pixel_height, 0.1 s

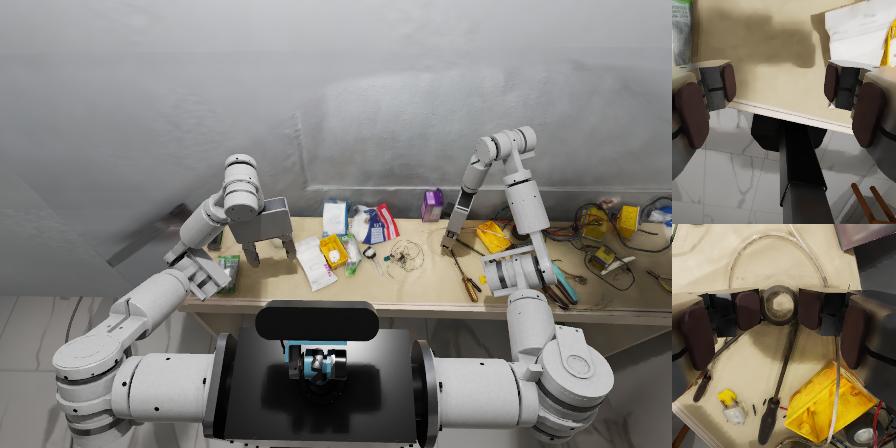R 363 1214 670, 1 100 0, 45 -1 89, 31. L -213 1116 551, 0 100 0, 98 0 19, 99. Camera 1245, -2 86 51, 100 2 0

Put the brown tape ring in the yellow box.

R449234056501499501499 L273257130500500500499
